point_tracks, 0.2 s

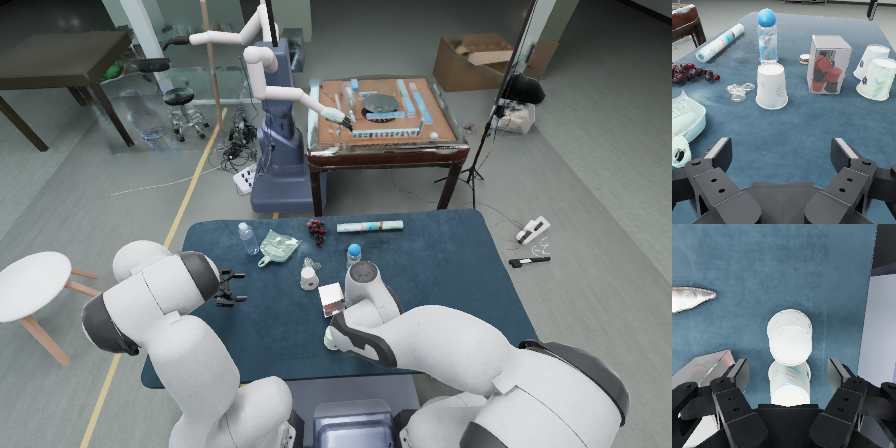R 71 319 975, 1 62 78, 6 78 -62, 69. L -337 230 1087, 86 10 51, 28 75 -61, 85. Camera 1117, -2 -63 -78
0: (359.4, 306.4, 0.881)
1: (356.2, 308.4, 1.003)
2: (359.2, 335.0, 0.948)
10: (208.8, 287.3, 1.026)
11: (245.3, 299.7, 1.055)
12: (242.7, 274.7, 1.118)

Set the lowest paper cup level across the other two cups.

0: (352.3, 297.0, 0.893)
1: (350.1, 302.2, 1.010)
2: (352.3, 324.2, 0.962)
10: (208.8, 287.2, 1.025)
11: (245.3, 299.8, 1.055)
12: (242.8, 274.7, 1.118)
